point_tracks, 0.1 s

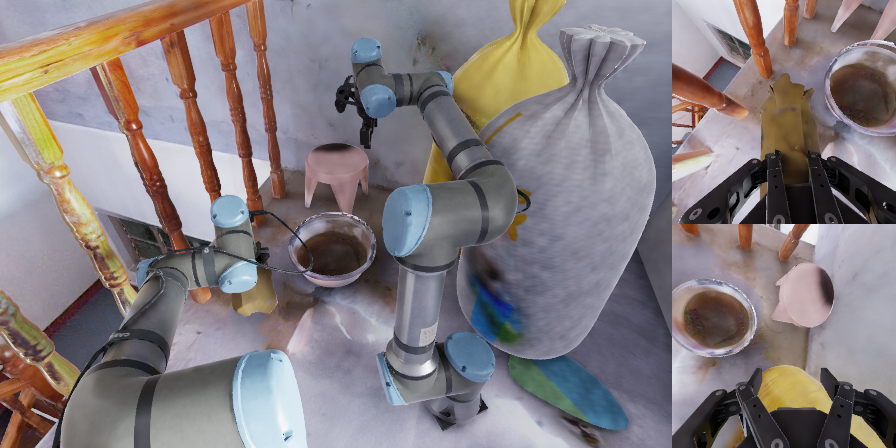R 110 -275 1146, 11 45 88, 27 -87 41, 85. L -249 123 1022, -8 47 88, 97 -15 17, 31. Camera 997, 0 -75 -67
0: (369.7, 109.1, 1.040)
1: (366.9, 150.1, 1.124)
2: (374.5, 124.3, 1.168)
10: (241.1, 250.2, 0.917)
11: (256.7, 266.1, 1.026)
12: (238.4, 269.2, 1.018)

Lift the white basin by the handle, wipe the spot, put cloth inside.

0: (373.3, 100.8, 1.024)
1: (370.1, 142.9, 1.110)
2: (377.8, 116.6, 1.153)
10: (241.1, 250.2, 0.916)
11: (251.1, 267.0, 1.023)
12: (243.9, 268.2, 1.020)
